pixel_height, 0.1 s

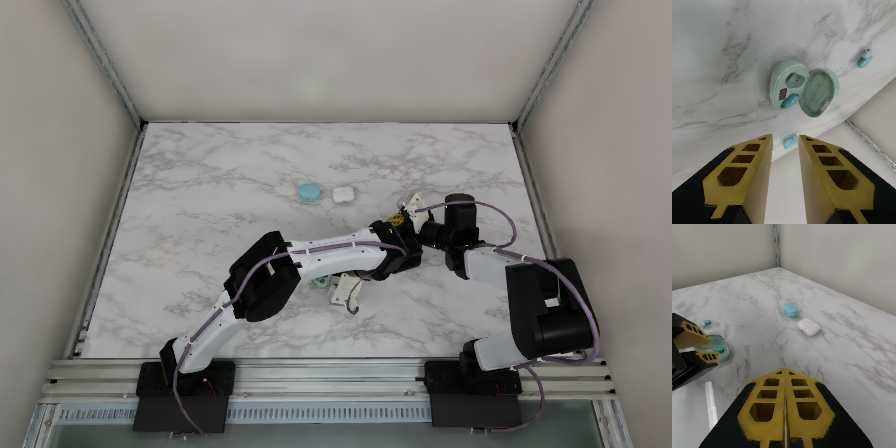R 137 847 496, -76 42 50, 55 1 83, 0. L 8 893 420, -46 78 43, -88 -48 -6, 25. Camera 956, 1 86 50, 100 -1 0

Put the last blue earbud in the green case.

R389223110 L330261069499500506500
